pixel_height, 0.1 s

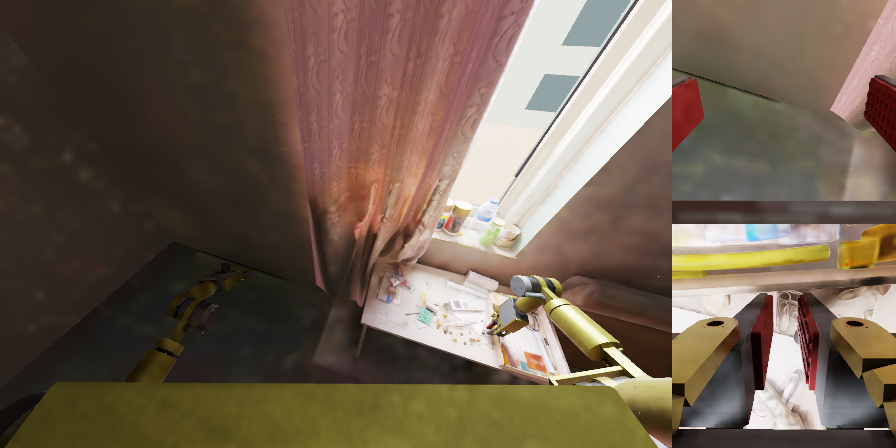R 654 942 331, 0 100 0, -35 0 -94, 14. L -406 785 518, 2 65 76, 100 -2 0, 83. Base. Camera 973, 1 70 71, 100 -1 0

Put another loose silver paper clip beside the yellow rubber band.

R491330029499500501501 L239269188 B500500500
